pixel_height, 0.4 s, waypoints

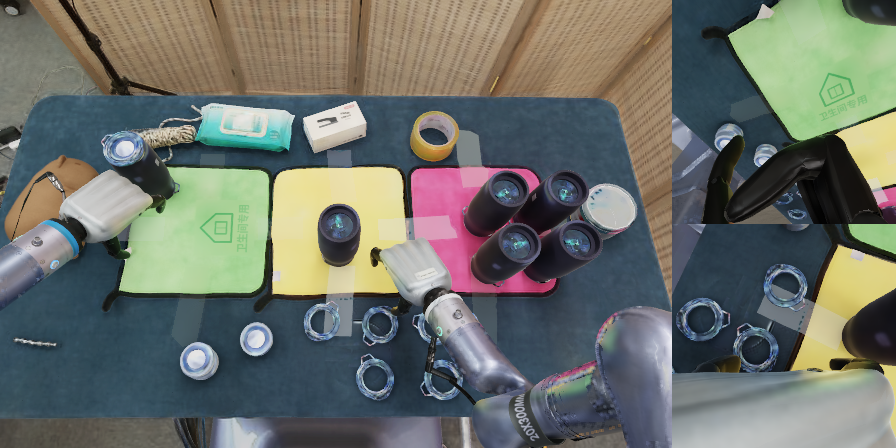R 88 734 162, -37 92 -15, -37 0 93, 78, tips -10 84 131, -20 147 143, -27 81 91, -40 84 74, -56 80 64. L -320 669 241, 21 97 -15, 48 4 88, 79, tips 21 79 134, 33 144 144, 34 79 85, 49 83 74, 61 81 59. Camera 865, 0 94 35, 100 0 0

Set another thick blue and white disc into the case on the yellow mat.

R384320042496513508507t500500500i500499500 L165299141497539495500t500500500i500500500
